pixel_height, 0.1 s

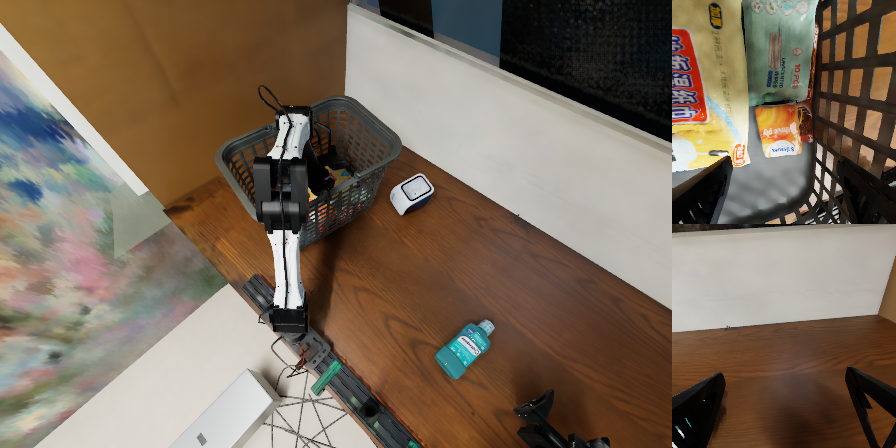R 438 638 -23, 74 8 67, 67 2 -74, 97. L -44 683 529, 28 95 -16, 51 -29 -81, 80. Camera 819, 0 85 52, 100 0 0

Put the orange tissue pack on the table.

L320199115496503501499
